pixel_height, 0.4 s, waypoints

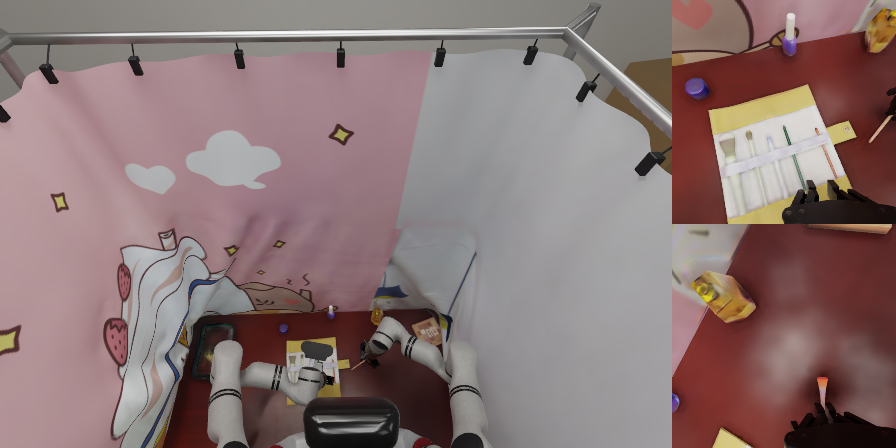R 114 1277 424, -8 99 13, 54 16 -83, 5. L -46 1235 347, 7 95 30, 98 0 -21, 17. Camera 1316, 0 77 64, 100 0 0

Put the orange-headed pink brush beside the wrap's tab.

R365366011500482500495 L323377081500499500501
